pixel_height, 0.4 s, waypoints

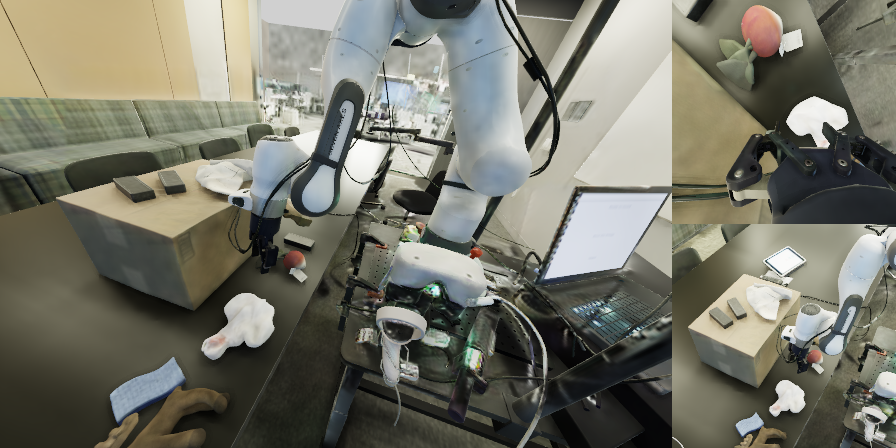R -152 445 451, -12 99 -9, 58 0 -82, 75. Camera 595, 8 53 85, 99 -15 0

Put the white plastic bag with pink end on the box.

R227316112495462505501
